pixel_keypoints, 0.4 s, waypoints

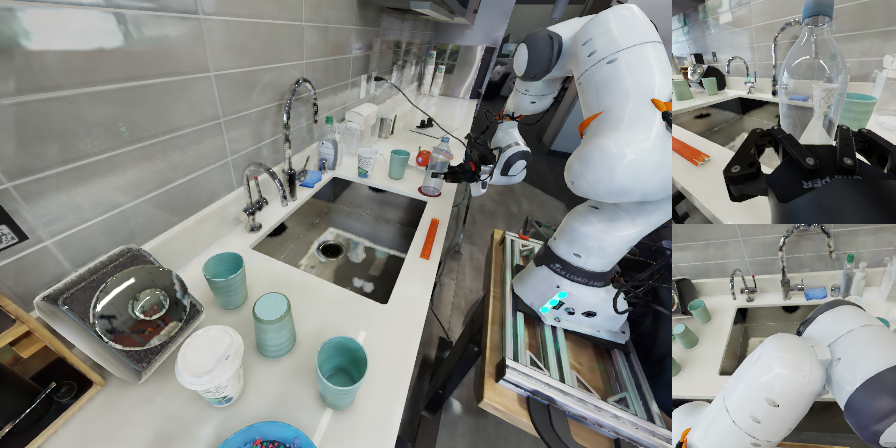R 357 -200 986, -100 -2 -5, -3 -59 80, 66. Camera 681, 5 -80 -60

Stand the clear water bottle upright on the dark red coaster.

R623426508596427523591418492
